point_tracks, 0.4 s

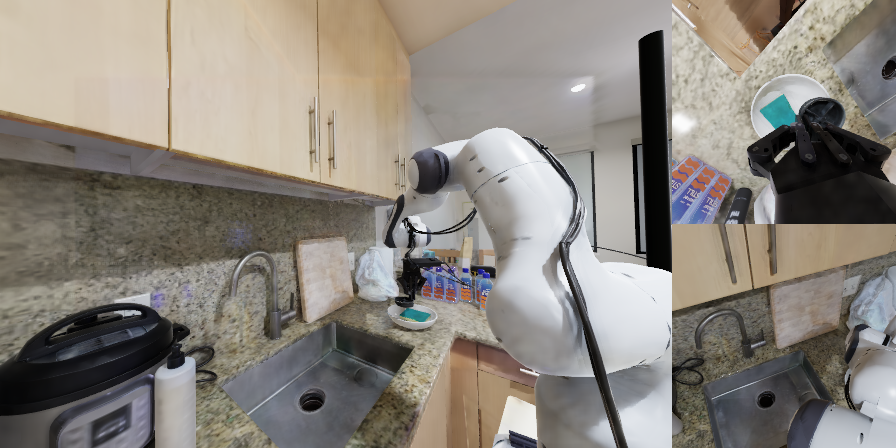R 330 316 912, 3 100 -1, -99 3 -15, 7. Camera 590, -2 -100 1
0: (411.1, 269.1, 0.914)
1: (414.9, 296.5, 0.915)
2: (409.1, 297.0, 0.910)

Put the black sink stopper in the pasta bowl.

0: (414.3, 269.0, 0.917)
1: (417.2, 296.4, 0.917)
2: (412.9, 296.7, 0.914)
